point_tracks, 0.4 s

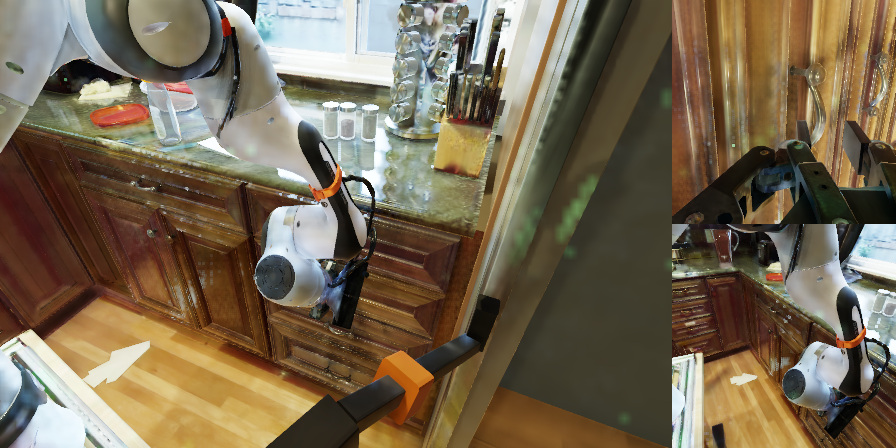R -7 166 886, 26 25 93, -29 94 -17, 31. Camera 413, 0 -80 -60
0: (318.1, 287.7, 0.774)
1: (336.3, 281.5, 0.890)
2: (330.2, 301.8, 0.881)

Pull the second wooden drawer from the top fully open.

0: (323.4, 289.1, 0.812)
1: (339.9, 283.7, 0.928)
2: (333.9, 303.1, 0.919)
